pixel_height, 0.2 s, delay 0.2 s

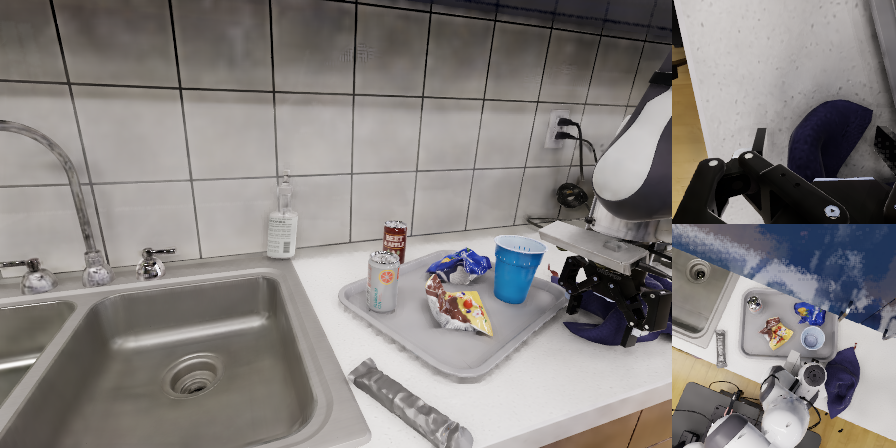R 441 327 465, 0 100 -1, -27 1 96, 86. Camera 473, 0 31 95, 100 -2 0

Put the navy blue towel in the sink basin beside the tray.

R596329145501500500501
